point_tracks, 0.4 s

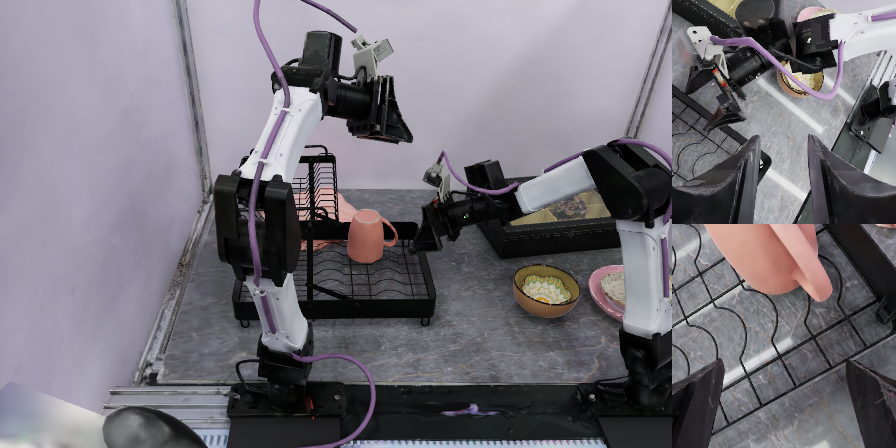R 185 35 1221, -83 21 51, 44 -31 84, 84. L 112 -157 967, 85 7 52, 51 9 -85, 30. Camera 790, 0 -83 -55
0: (471.5, 228.4, 1.159)
1: (411.9, 247.8, 1.177)
2: (426.7, 232.1, 1.265)
10: (341.9, 122.9, 0.905)
11: (408.8, 133.4, 0.946)
12: (391.3, 134.8, 0.989)

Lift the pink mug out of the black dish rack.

0: (453.3, 219.3, 1.172)
1: (393.6, 235.5, 1.176)
2: (403.9, 212.8, 1.262)
